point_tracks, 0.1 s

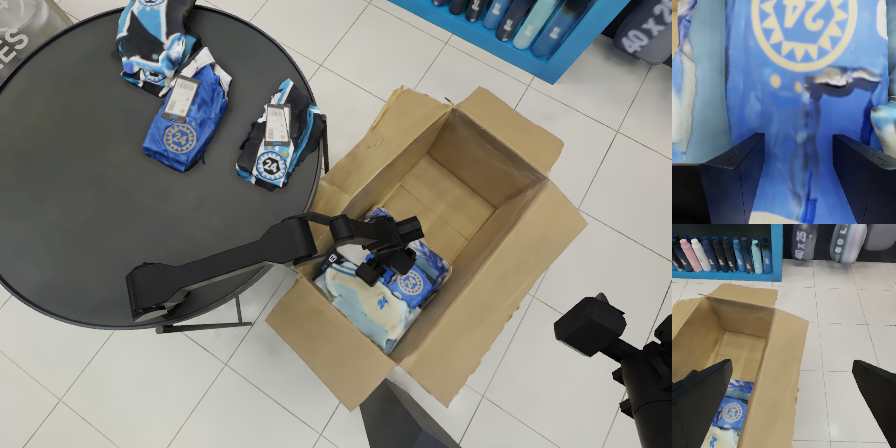R 370 119 449, 42 -45 79, 85 51 -16, 86. L 147 108 1041, 23 40 89, -65 74 -16, 43. Camera 753, 0 -26 -97
0: (664.4, 401.7, 0.354)
1: (594.1, 297.6, 0.458)
2: (678.2, 344.7, 0.441)
10: (382.5, 247.5, 0.934)
11: (380.4, 270.2, 1.035)
12: (394.2, 253.5, 1.046)

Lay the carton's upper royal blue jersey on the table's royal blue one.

0: (664.5, 401.7, 0.354)
1: (594.2, 297.6, 0.458)
2: (678.3, 344.7, 0.440)
10: (382.2, 247.7, 0.935)
11: (384.7, 264.6, 1.040)
12: (389.1, 259.3, 1.044)
